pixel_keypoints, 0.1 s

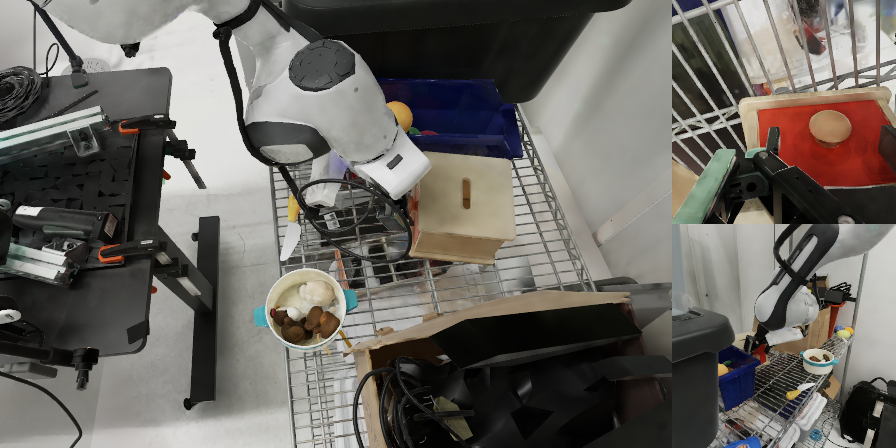R 124 -37 737, 41 38 83, 13 -92 36, 74. Camera 713, -1 -45 -89

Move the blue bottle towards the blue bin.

R518406466542501474543412479
